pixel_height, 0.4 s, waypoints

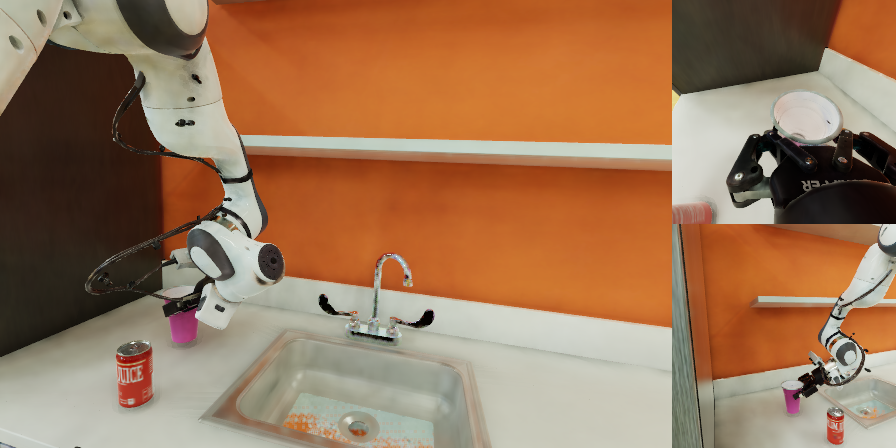R -353 339 771, -71 50 50, 57 -2 82, 81. Camera 548, 1 15 99, 100 -5 0

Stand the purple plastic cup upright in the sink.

R183295240497499502499
